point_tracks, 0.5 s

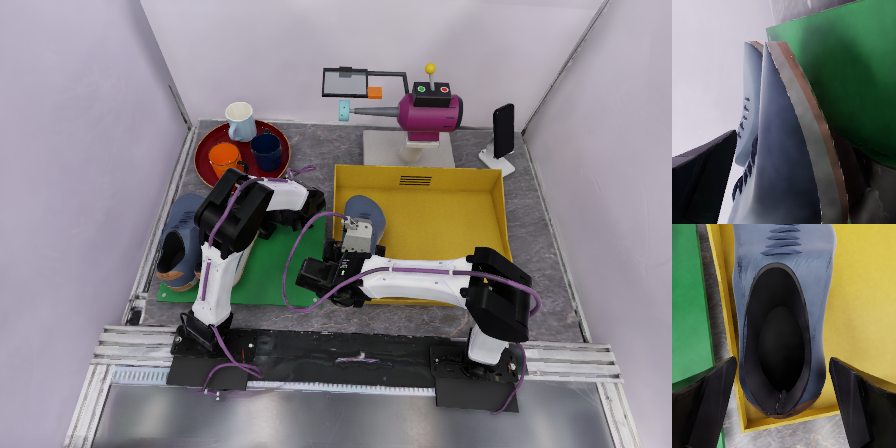R 45 94 878, 18 -39 90, 98 14 -13, 83. L -258 -22 969, -85 -18 49, 28 64 72, 82. Camera 903, 2 -50 -86
0: (346.9, 289.7, 0.769)
1: (333.6, 259.3, 0.885)
2: (375.3, 265.8, 0.871)
10: (274.0, 223.9, 0.910)
11: (248.3, 227.8, 1.005)
12: (230.6, 202.9, 0.932)

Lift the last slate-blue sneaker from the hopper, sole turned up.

0: (348.1, 291.3, 0.776)
1: (334.7, 261.0, 0.892)
2: (376.2, 267.2, 0.878)
10: (289.1, 219.8, 0.900)
11: (266.9, 225.6, 1.006)
12: (249.5, 197.4, 0.942)
